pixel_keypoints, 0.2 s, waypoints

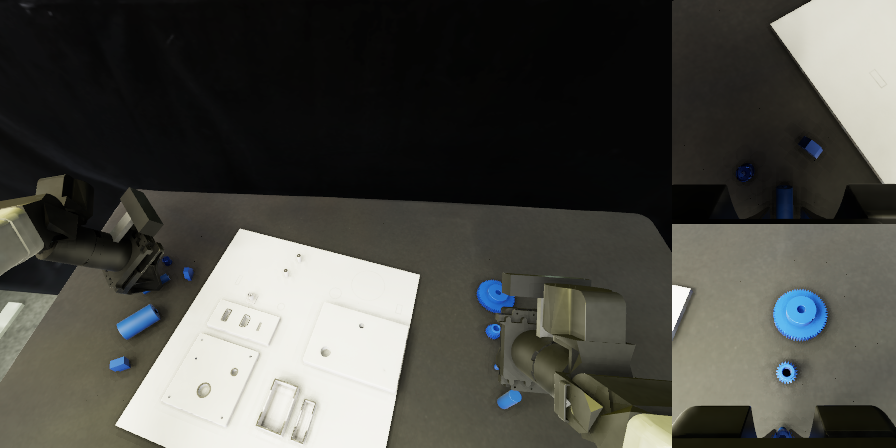R 253 210 510, 8 5 100, 99 5 -8, 9. L -344 108 633, 42 28 86, 63 59 -50, 26. Camera 569, -3 -63 -78

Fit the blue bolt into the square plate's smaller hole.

R710740375653685405667686408 L250571500323599500314574500
